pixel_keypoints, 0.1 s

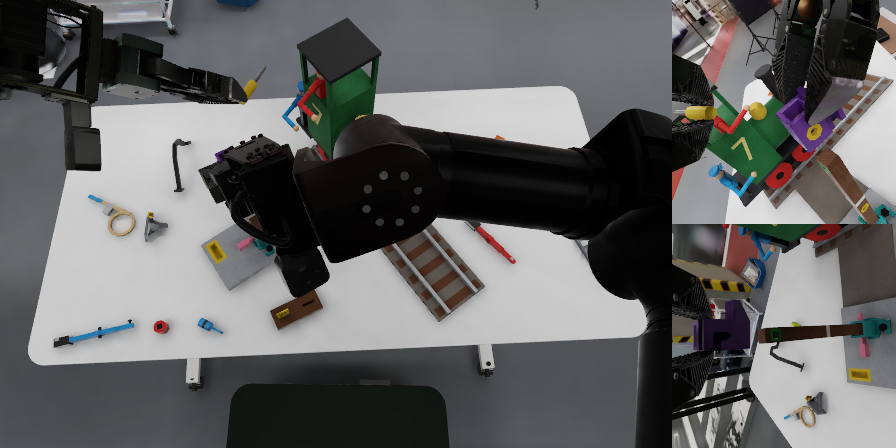R -148 -88 607, -40 -27 88, -85 46 -25, 28. L -138 -179 611, 73 3 68, -68 -9 73, 13. Camera 856, -1 -39 -92

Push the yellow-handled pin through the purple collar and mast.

R413431511400404503387414515 L315276500398311492406309508
